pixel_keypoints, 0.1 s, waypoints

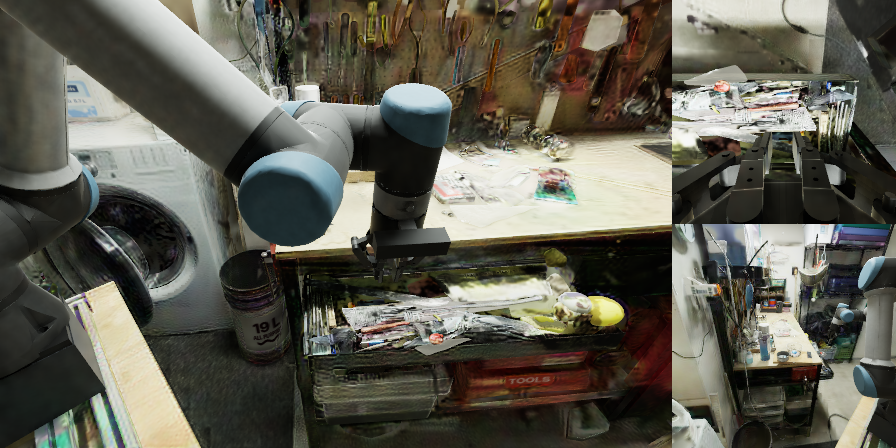R 88 80 552, 0 71 70, -100 6 -5, 20. Camera 414, -2 -84 -54

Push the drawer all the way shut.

R565534527568601523545604524
